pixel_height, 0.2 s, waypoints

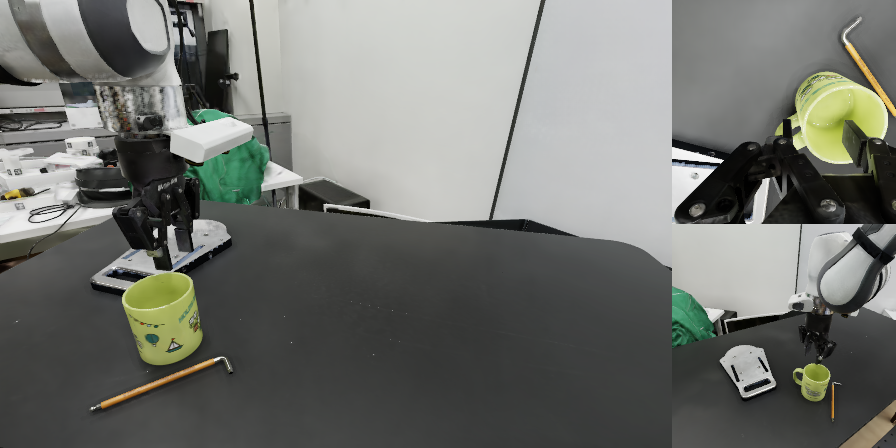R -220 242 404, 1 100 -2, -16 -2 -99, 47. Camera 374, 1 43 90, 100 -2 0

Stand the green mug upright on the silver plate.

R175259119503501501501
